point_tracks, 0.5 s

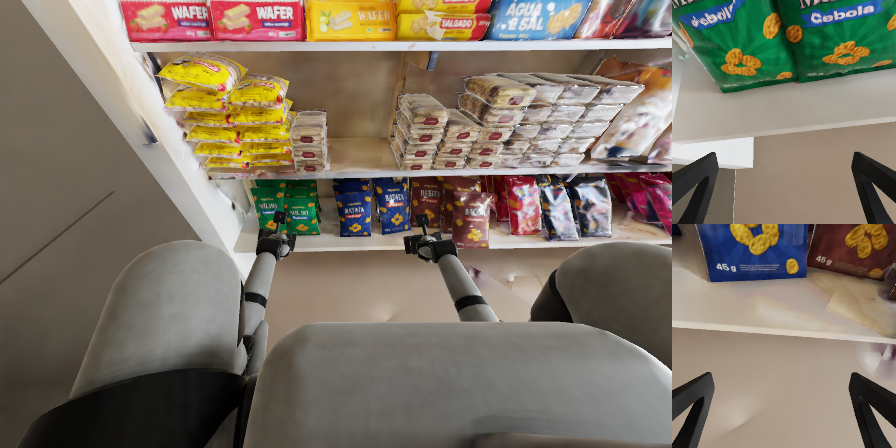R 334 70 815, 11 -3 99, 98 -16 -11, 89. L -231 56 813, -15 -6 99, 97 18 16, 89. Base. Camera 415, 0 -70 -72
0: (428.7, 245.2, 0.695)
1: (404.5, 243.1, 0.821)
2: (432.1, 239.1, 0.809)
10: (274.7, 242.4, 0.695)
11: (292.7, 240.1, 0.822)
12: (265.3, 235.6, 0.804)
base: (0.000, 0.000, 0.000)

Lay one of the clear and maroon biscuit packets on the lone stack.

0: (428.7, 245.2, 0.695)
1: (404.6, 243.1, 0.821)
2: (432.1, 239.2, 0.809)
10: (274.7, 242.3, 0.695)
11: (292.7, 240.1, 0.822)
12: (265.3, 235.5, 0.804)
base: (0.015, 0.020, 0.000)
